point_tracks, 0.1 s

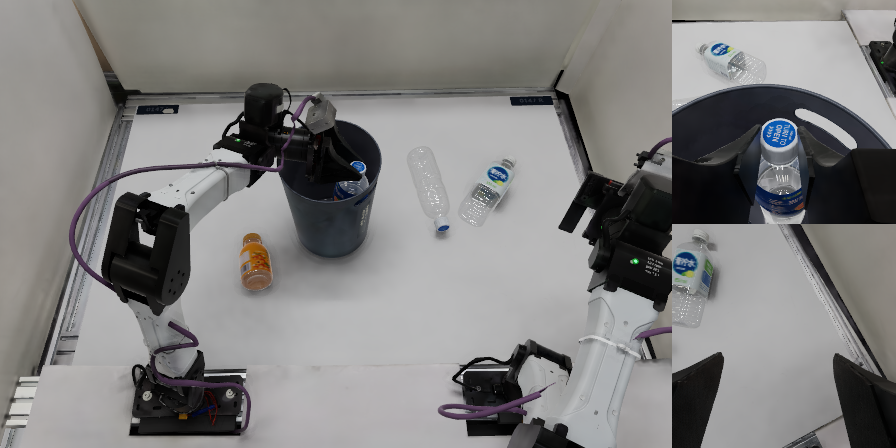R 441 -4 812, 39 -37 84, 89 38 -24, 86. L 38 -104 898, 99 14 4, -9 82 -56, 29. Camera 960, -2 -51 -86
0: (610.9, 252.3, 0.711)
1: (572.2, 209.4, 0.825)
2: (638.4, 233.9, 0.799)
10: (291.1, 157.3, 0.894)
11: (355.7, 177.1, 0.885)
12: (357.6, 156.6, 0.912)

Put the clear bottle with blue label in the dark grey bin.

0: (611.0, 252.3, 0.711)
1: (572.3, 209.3, 0.825)
2: (638.5, 233.8, 0.799)
10: (291.0, 157.2, 0.893)
11: (356.2, 171.3, 0.891)
12: (357.1, 163.0, 0.903)
